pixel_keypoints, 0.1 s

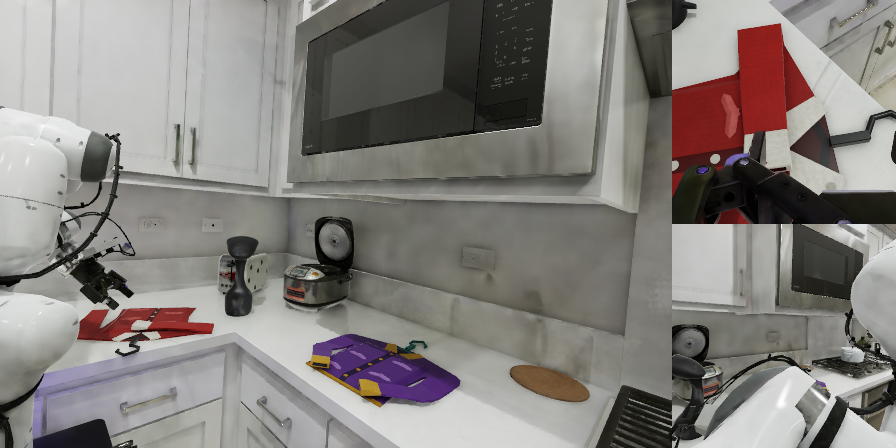R -648 239 999, 69 70 21, 14 15 -98, 87. Camera 440, 7 -100 -4

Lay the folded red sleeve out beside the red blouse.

R256575507297603510283622513
